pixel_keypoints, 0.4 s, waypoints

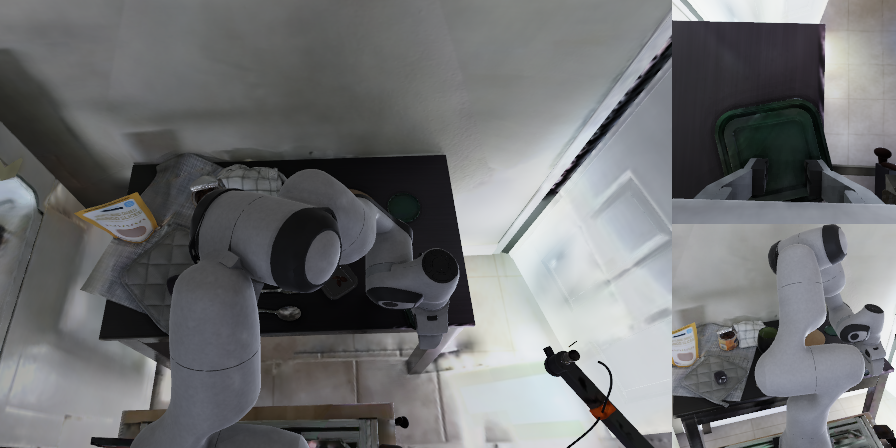R 200 208 1116, 3 46 89, 4 88 -47, 31. Camera 1105, 0 -46 -89

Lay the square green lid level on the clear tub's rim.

R587621487579631487580658489
